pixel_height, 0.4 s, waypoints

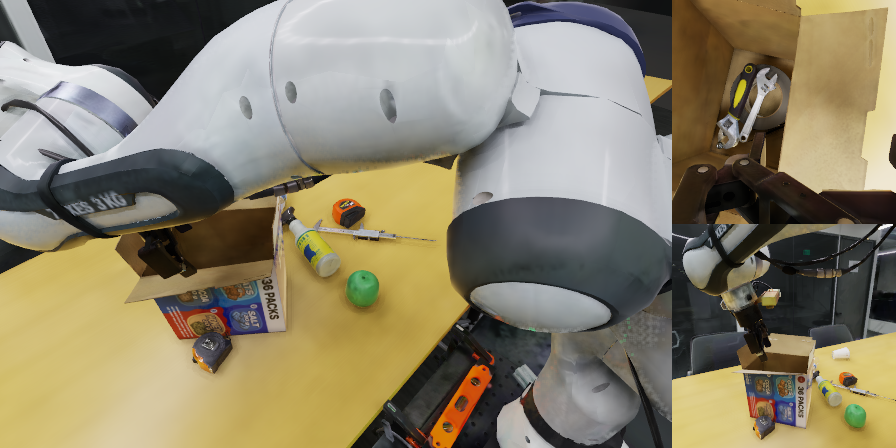R -233 459 437, 29 93 21, 30 12 -95, 90. Camera 780, 0 67 74, 100 0 0

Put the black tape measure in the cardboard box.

R193328293519443480499
